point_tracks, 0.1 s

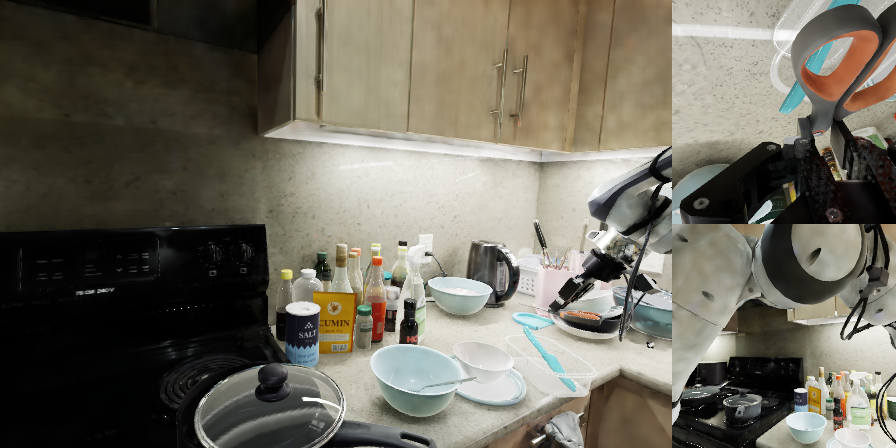R 560 208 825, -49 78 38, -75 -16 -64, 20. Camera 442, 3 -99 -11
0: (595.3, 271.8, 0.779)
1: (560.0, 306.2, 0.838)
2: (554.9, 306.2, 0.812)

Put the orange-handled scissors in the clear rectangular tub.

0: (596.4, 270.7, 0.742)
1: (562.9, 309.9, 0.790)
2: (559.4, 309.7, 0.779)
